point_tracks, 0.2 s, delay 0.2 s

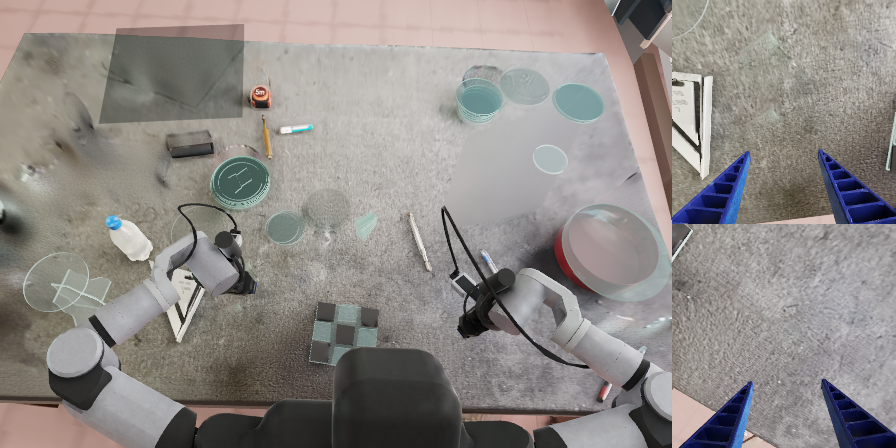R 332 242 1133, -13 30 95, 81 -53 27, 62. L -253 164 1146, 1 28 96, 99 13 -4, 63. Camera 1263, 2 -43 -90
0: (491.3, 316.1, 1.019)
1: (457.5, 331.1, 1.122)
2: (481.5, 311.7, 1.144)
10: (223.8, 281.6, 1.031)
11: (251.5, 291.6, 1.144)
12: (219.2, 287.0, 1.148)

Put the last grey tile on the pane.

0: (491.3, 316.1, 1.019)
1: (457.4, 331.1, 1.122)
2: (481.7, 311.6, 1.144)
10: (217.4, 278.9, 1.033)
11: (245.9, 288.9, 1.146)
12: (213.4, 284.6, 1.150)
